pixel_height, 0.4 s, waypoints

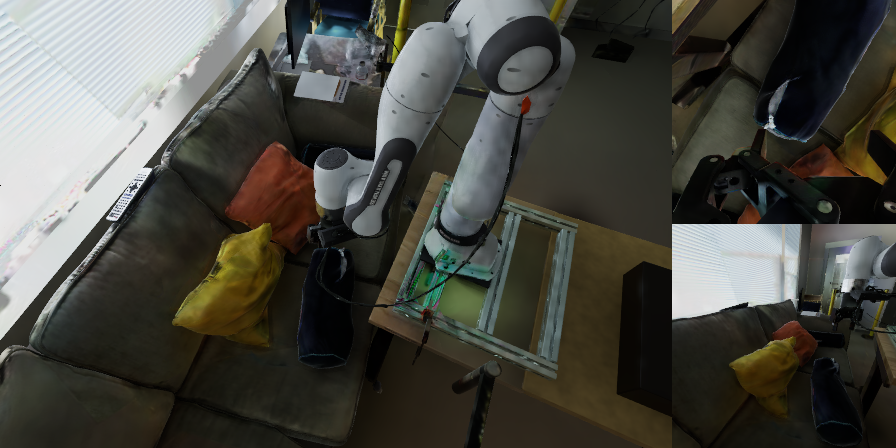R -14 904 537, 0 100 -2, -94 -1 -35, 90. Camera 1448, -1 83 55, 100 1 0

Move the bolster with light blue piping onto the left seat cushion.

R329288387502550500500
